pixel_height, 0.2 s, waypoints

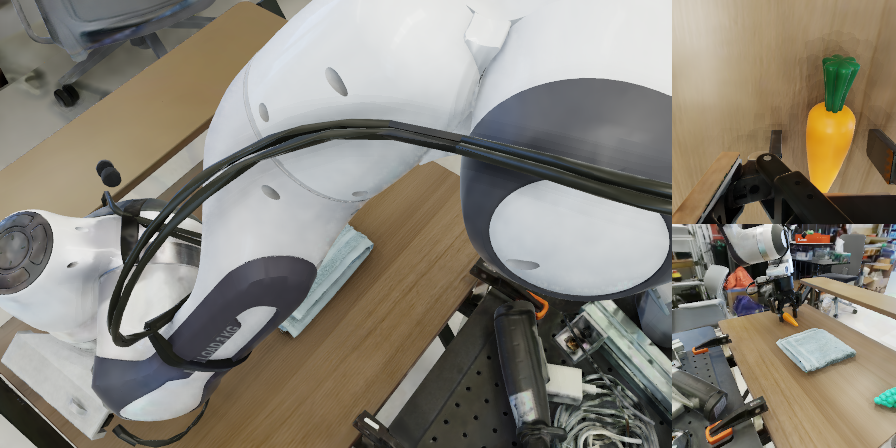R -221 765 355, 9 97 21, -81 -5 58, 65. Camera 780, 0 81 58, 100 0 0

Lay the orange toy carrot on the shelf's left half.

R161348016500500500501
